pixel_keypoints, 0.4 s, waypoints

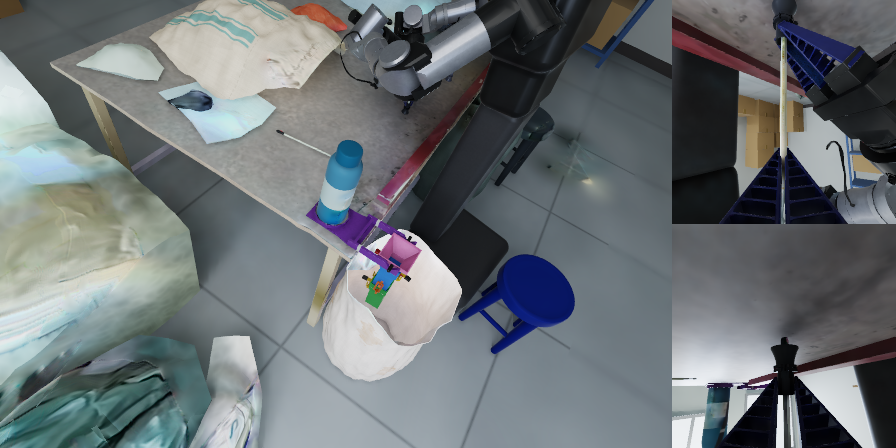R 265 -443 1369, -7 98 18, 99 5 13, 18. L 285 -509 1262, 68 19 70, -28 -82 50, 5. Camera 868, 17 -56 -81

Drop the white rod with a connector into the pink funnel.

R576266494570318494574318492 L564249501582275499584279503
